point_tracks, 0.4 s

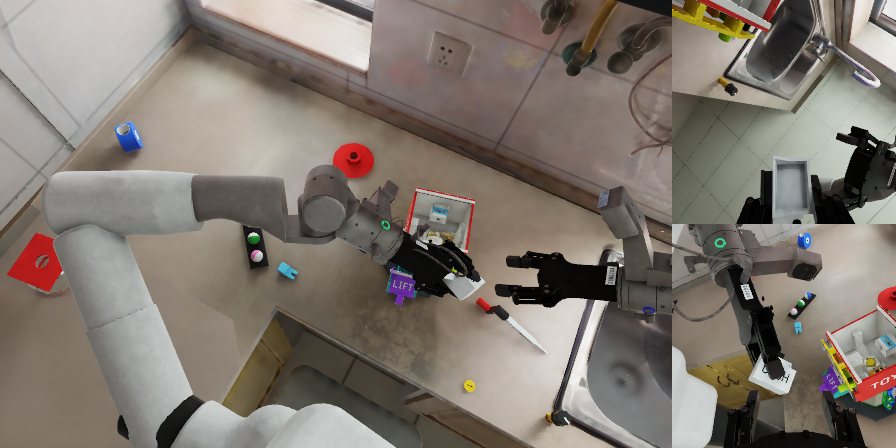R 261 77 679, -81 -2 59, 49 -56 67, 60. L 197 91 701, 84 45 31, 55 -68 -49, 32. Camera 1024, 0 -41 -91
0: (603.1, 283.0, 0.608)
1: (503.8, 293.4, 0.652)
2: (516.5, 259.5, 0.705)
10: (401.9, 248.8, 0.664)
11: (475.1, 272.1, 0.688)
12: (451.9, 293.0, 0.714)

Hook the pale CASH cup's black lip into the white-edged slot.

0: (555.2, 251.5, 0.613)
1: (461.9, 273.1, 0.654)
2: (477.4, 251.3, 0.716)
10: (382.6, 241.5, 0.649)
11: (444.3, 263.4, 0.703)
12: (434.7, 268.9, 0.716)
